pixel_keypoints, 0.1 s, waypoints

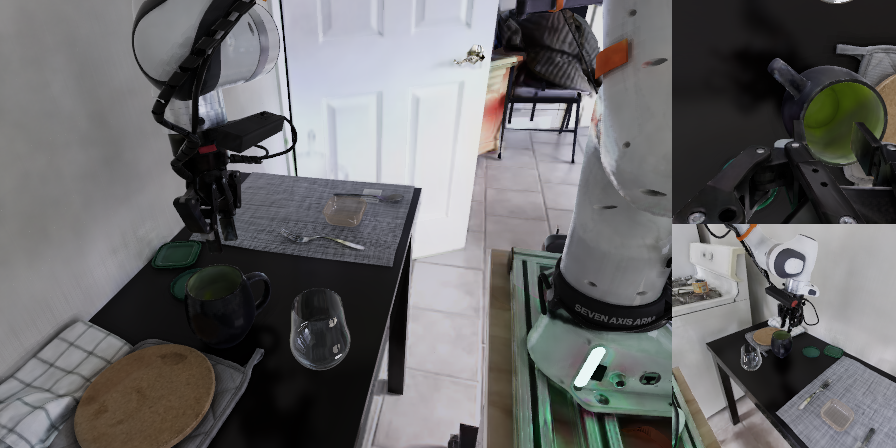R -171 24 678, 12 92 38, -30 40 -87, 40. Camera 542, -5 -84 -54

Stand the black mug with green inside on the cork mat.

R356423432377534434355559434
